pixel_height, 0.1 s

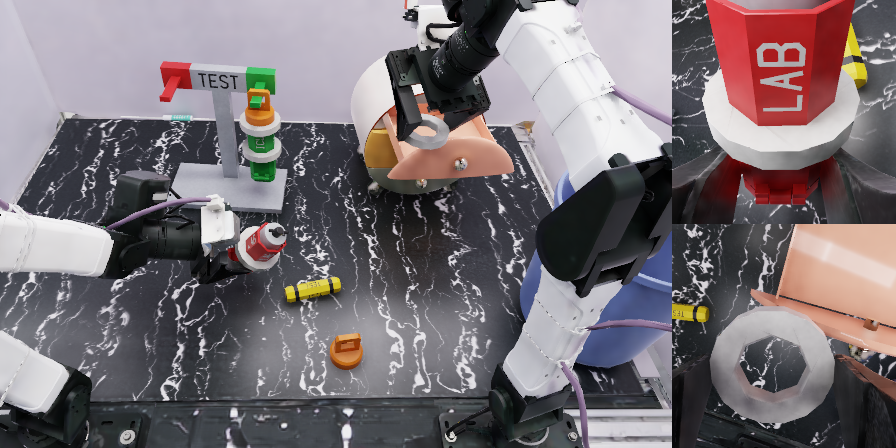R 155 413 607, -23 84 50, 91 1 40, 72. L -113 622 517, 90 35 26, 13 35 -93, 46. Camera 708, 4 72 69, 100 -6 0

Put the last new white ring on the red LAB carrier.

R383128296519456507459 L245254086500500500454
